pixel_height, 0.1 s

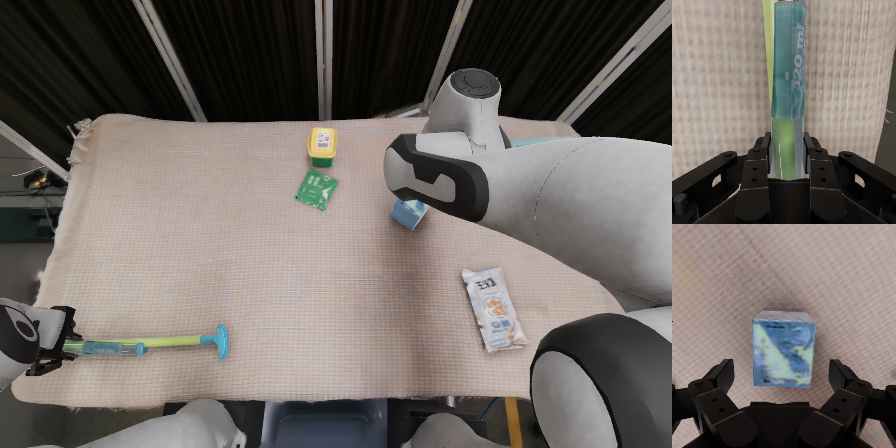R 202 726 372, 0 100 0, 80 0 -60, 85. L -555 822 37, 1 99 -13, 0 -13 -99, 25. Camera 853, 1 93 36, 100 -1 0

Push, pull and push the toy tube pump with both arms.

R422189128500500500501 L068346026500499502475
